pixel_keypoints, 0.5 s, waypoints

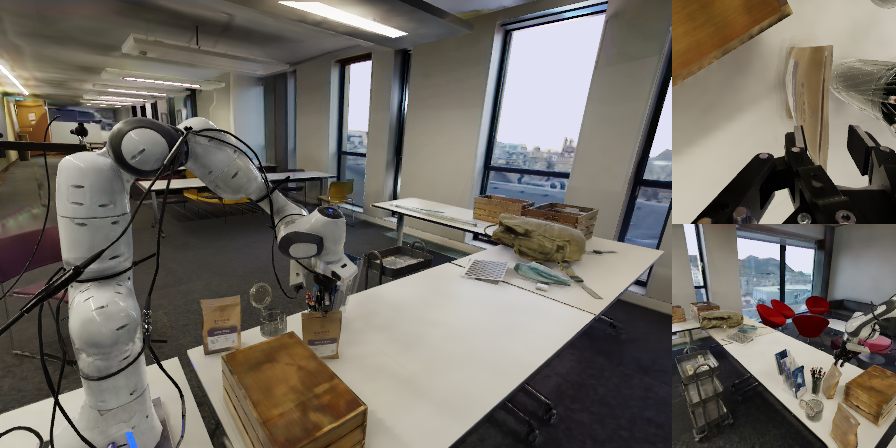R -37 261 1005, -7 86 51, -11 -51 85, 39. Camera 717, 3 -97 -26

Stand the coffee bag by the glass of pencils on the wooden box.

R488594522488650518486625524
